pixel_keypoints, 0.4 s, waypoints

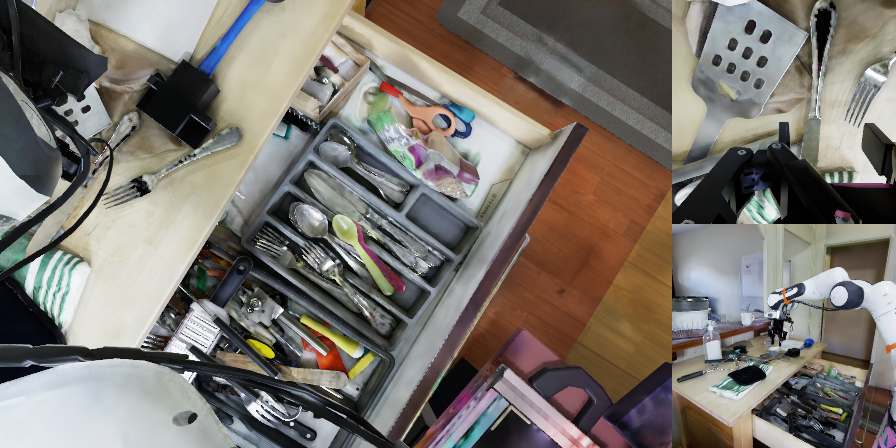R -321 -80 645, -7 11 99, 83 56 0, 56. Camera 750, -1 -2 -100

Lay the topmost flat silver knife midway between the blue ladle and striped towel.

R164350471184355478261434475
